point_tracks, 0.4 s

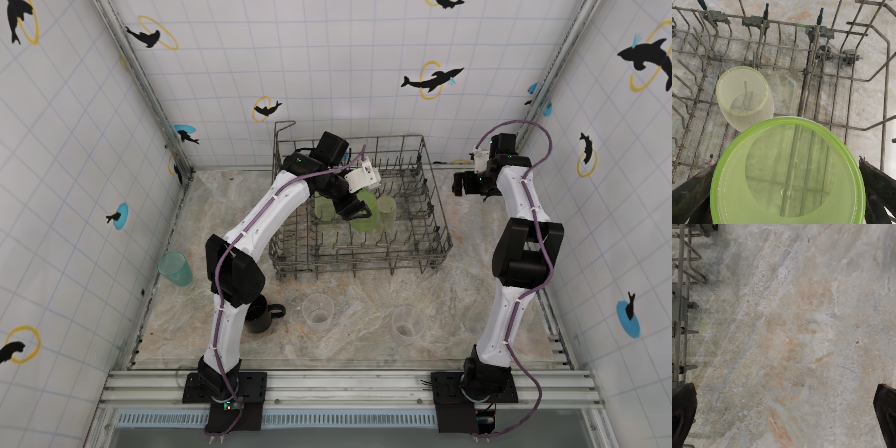R 401 -106 1066, -6 9 99, 100 -2 6, 96. L 70 -54 917, 64 28 72, 24 81 -53, 70. Camera 971, -2 -57 -82
0: (489.5, 179.7, 0.947)
1: (451.0, 188.7, 1.063)
2: (488.7, 188.2, 1.070)
10: (333.0, 186.5, 0.831)
11: (368.1, 217.1, 0.893)
12: (358.4, 189.7, 0.941)

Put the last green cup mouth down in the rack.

0: (490.3, 180.2, 0.966)
1: (454.3, 190.2, 1.085)
2: (492.1, 188.7, 1.086)
10: (336.4, 193.2, 0.848)
11: (366.2, 226.8, 0.911)
12: (358.6, 201.5, 0.959)
